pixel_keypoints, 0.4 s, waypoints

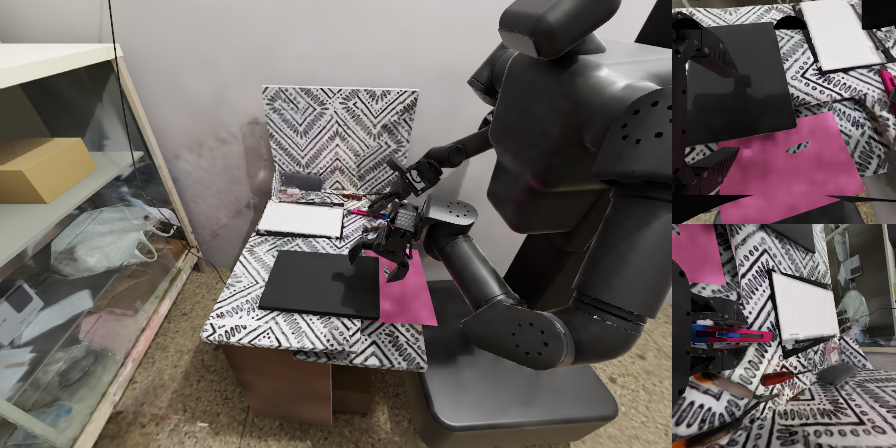R 136 -53 1109, -68 50 53, 24 -54 81, 35. L 92 142 821, -32 62 72, 90 44 2, 108. Camera 734, 0 -78 -62

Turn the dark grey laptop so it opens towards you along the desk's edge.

R560442474534475470536463480 L550539500551587500512559500
